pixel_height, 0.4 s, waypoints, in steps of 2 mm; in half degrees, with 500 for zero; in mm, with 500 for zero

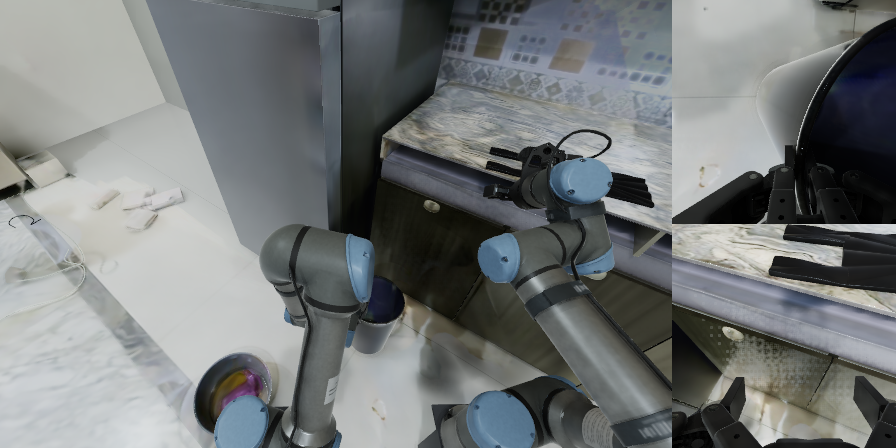R 448 514 590, 18 71 68, 97 0 -25, 87. L 76 1079 533, 13 97 19, 55 -23 80, 10. Camera 1410, -1 72 70, 100 2 0

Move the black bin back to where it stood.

R508198448500500500501 L381305162500500500491
